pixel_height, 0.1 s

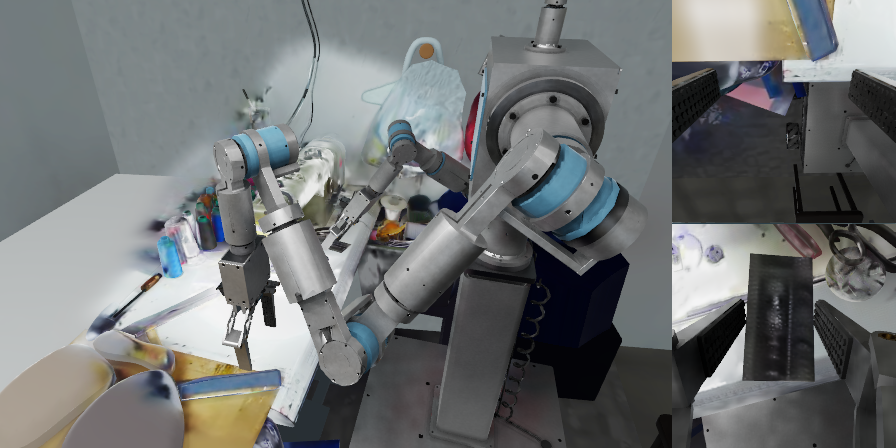R -17 694 1053, -49 85 21, 52 10 85, 55. L -138 586 552, 1 100 2, 28 -2 96, 92. Camera 754, 0 52 86, 100 1 0

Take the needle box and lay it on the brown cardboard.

R320269070506449505459 L259348168
